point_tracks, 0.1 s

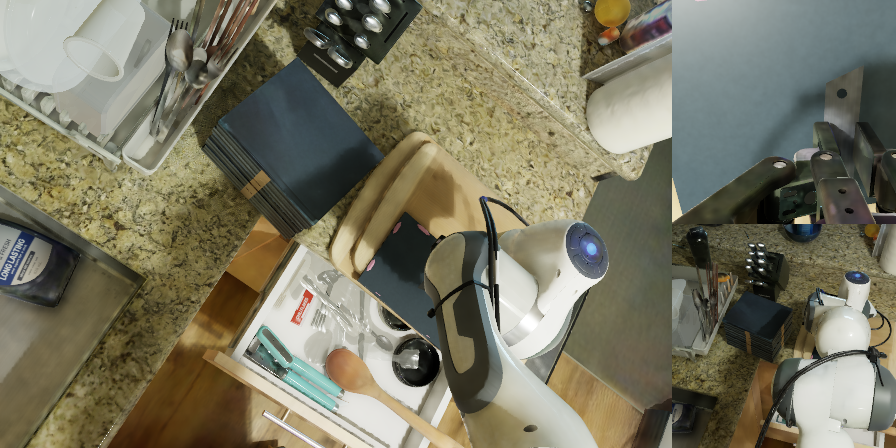R 172 85 1039, -36 16 92, -67 -73 -14, 17. Camera 1000, 36 -17 -92
0: (479.4, 268.1, 0.928)
1: (445.4, 282.5, 1.041)
2: (431.3, 266.9, 1.036)

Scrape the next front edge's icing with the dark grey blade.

0: (485.9, 251.3, 0.976)
1: (450.0, 264.0, 1.088)
2: (442.6, 255.7, 1.085)
